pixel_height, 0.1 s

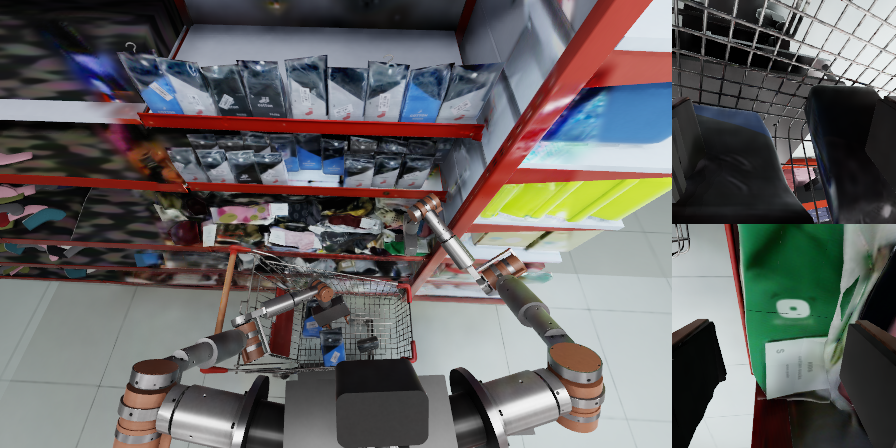R 299 1143 533, 14 99 9, 4 -9 99, 50. L 12 1388 253, 34 87 -37, 91 -20 36, 71. Camera 1538, 0 88 48, 100 0 0

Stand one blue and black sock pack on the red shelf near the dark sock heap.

R408243394500500500499 L339326156503515494501
